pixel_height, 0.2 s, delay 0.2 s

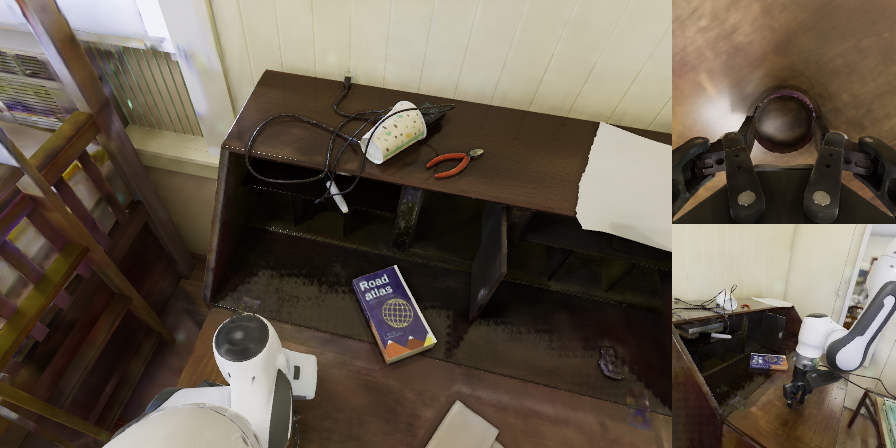R -116 865 203, 0 100 0, 70 0 -72, 53. Camera 866, 0 81 59, 100 0 0

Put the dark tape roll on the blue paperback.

R285383062500498500460
